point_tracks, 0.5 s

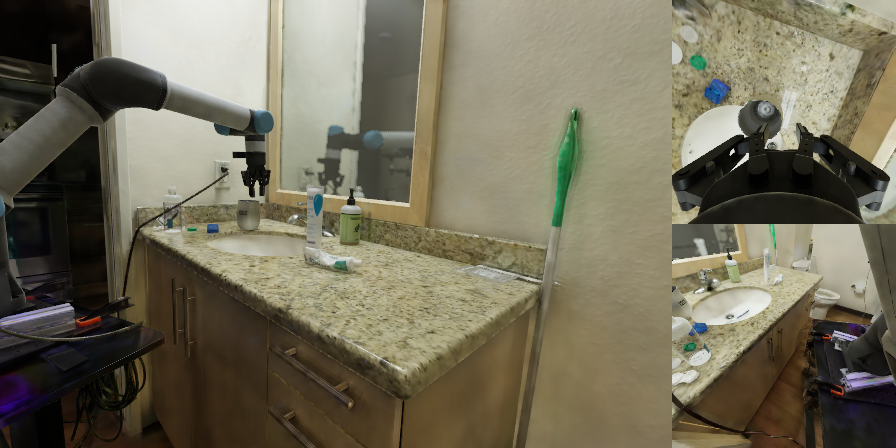R -308 -123 1294, -1 98 20, 53 -17 83, 43. Camera 222, 4 -99 -15
0: (256.0, 161.2, 1.269)
1: (251.2, 193.2, 1.267)
2: (262.9, 191.8, 1.320)

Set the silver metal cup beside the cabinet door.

0: (255.3, 161.1, 1.272)
1: (250.7, 193.0, 1.270)
2: (262.3, 191.6, 1.323)
